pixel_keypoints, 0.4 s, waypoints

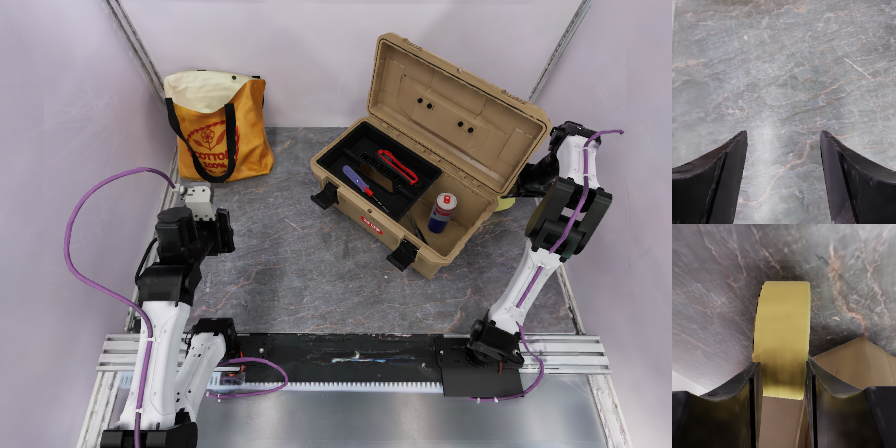R 476 -93 1029, -11 38 92, -11 92 -39, 30. L -274 15 849, 1 -47 88, 100 -1 -2, 56. Camera 954, -3 -49 -87

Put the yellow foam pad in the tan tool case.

R697409475671434477673453480 L364553500399509500364510500
